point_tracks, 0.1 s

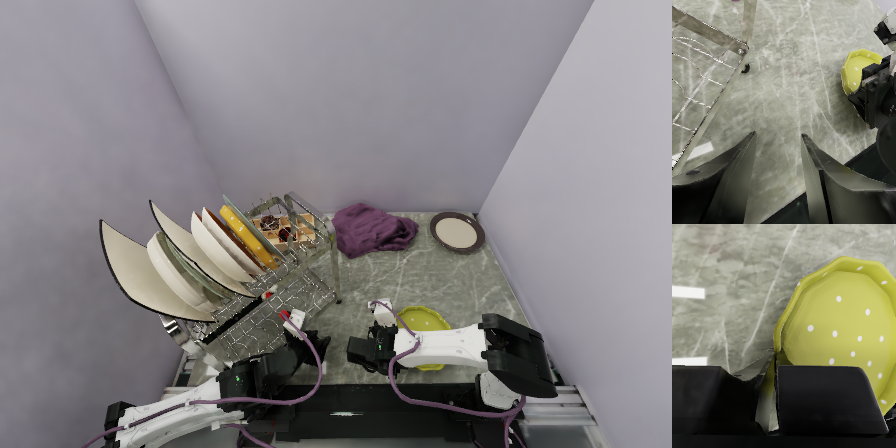R 174 346 782, 25 -10 96, 92 -28 -27, 5. L -44 312 712, 53 -39 75, 83 8 -55, 44. Camera 880, -3 -67 -74
0: (390.7, 360.0, 0.667)
1: (388.3, 336.6, 0.786)
2: (396.2, 335.4, 0.779)
10: (292.2, 370.4, 0.622)
11: (329.7, 338.8, 0.694)
12: (311.3, 331.5, 0.729)

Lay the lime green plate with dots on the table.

0: (395.0, 361.1, 0.663)
1: (395.0, 337.7, 0.780)
2: (401.3, 336.4, 0.774)
10: (292.2, 370.4, 0.621)
11: (329.7, 338.7, 0.694)
12: (311.4, 331.5, 0.729)
